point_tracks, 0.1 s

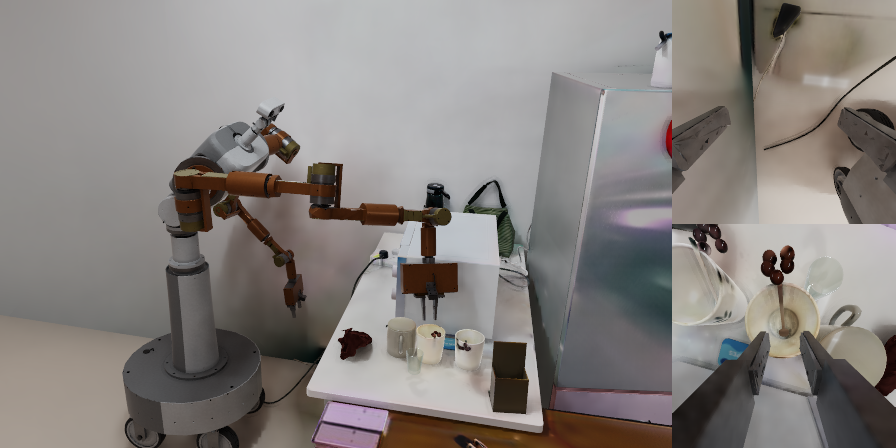R 266 260 1685, 2 100 3, -100 2 -7, 22. L -183 402 2755, 10 93 34, -21 35 -91, 84. Base. Camera 954, 0 -94 -34
0: (428.8, 273.4, 1.681)
1: (436.6, 315.1, 1.686)
2: (422.1, 315.6, 1.683)
10: (293.5, 287.1, 2.714)
11: (293.7, 315.7, 2.708)
12: (299.7, 304.9, 2.802)
base: (0.000, 0.000, 0.000)

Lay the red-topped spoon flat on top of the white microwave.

0: (430.4, 277.1, 1.678)
1: (438.5, 318.9, 1.682)
2: (424.4, 319.6, 1.678)
